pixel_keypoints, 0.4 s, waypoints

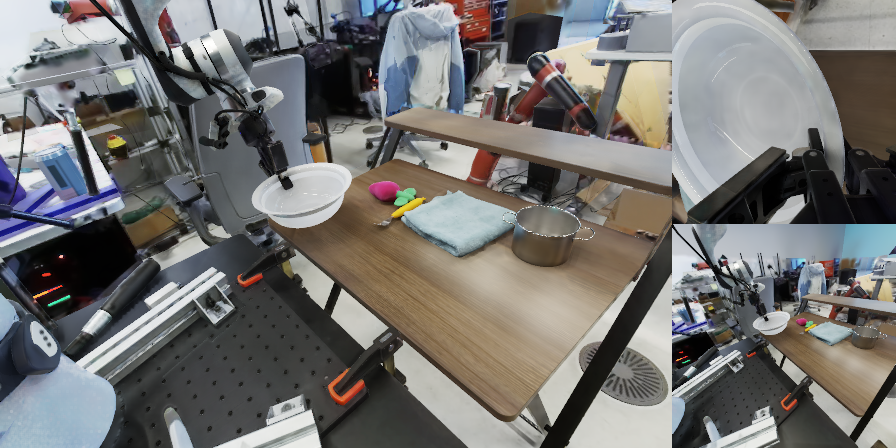R -114 -90 778, 46 88 6, -37 14 92, 12. Camera 427, -14 -82 -55

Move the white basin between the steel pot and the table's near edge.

R423370482448441485446444471
